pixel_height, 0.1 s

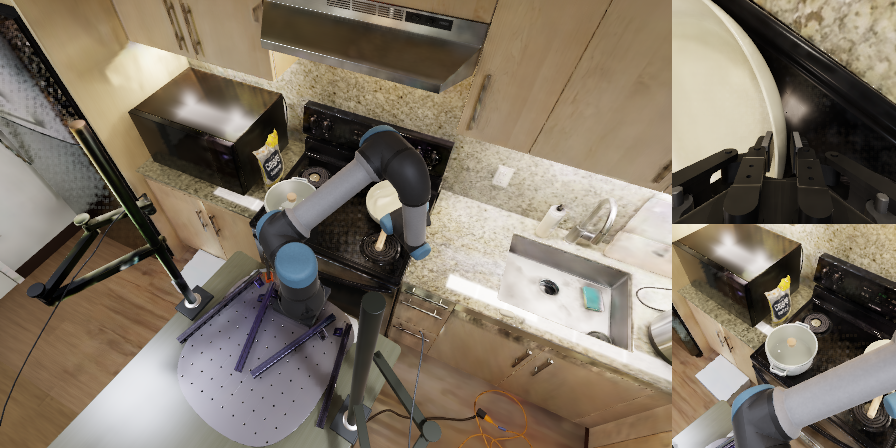R 307 1343 1009, -4 94 34, 13 34 -93, 17. Camera 1446, 0 79 61, 100 0 0

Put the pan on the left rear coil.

R404225122502500501483
